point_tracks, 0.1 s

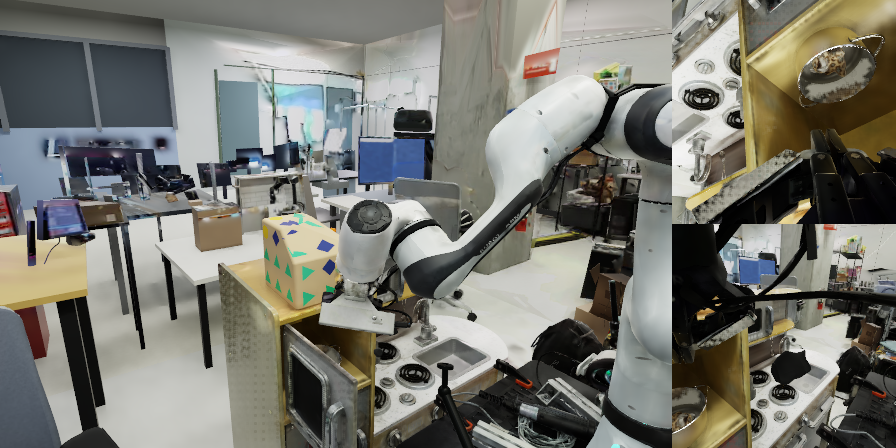R 28 212 853, -7 66 75, -99 -14 2, 6. Camera 853, 0 -97 -26
0: (354.3, 291.3, 0.763)
1: (354.4, 320.5, 0.853)
2: (342.6, 318.8, 0.853)

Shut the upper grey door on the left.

0: (343.8, 287.7, 0.730)
1: (346.0, 320.4, 0.817)
2: (333.6, 317.5, 0.820)
